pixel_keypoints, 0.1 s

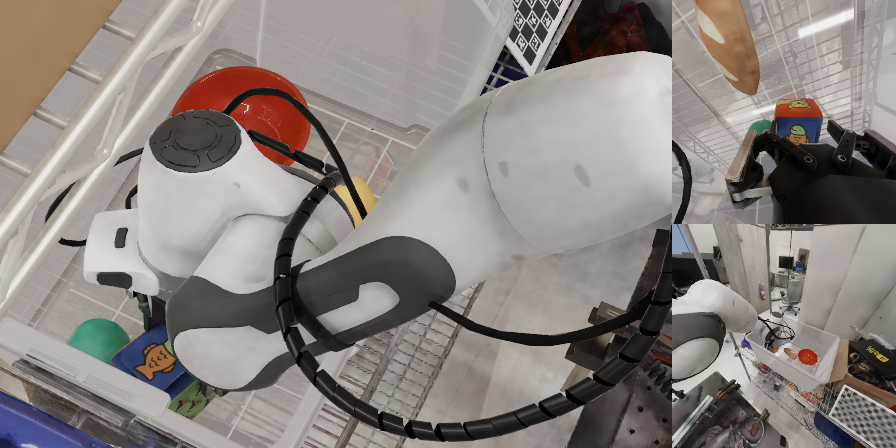R -154 135 1106, -13 58 80, 67 65 -36, 88. Camera 1108, 0 -48 -88

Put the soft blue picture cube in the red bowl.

R345626524324680517365748531
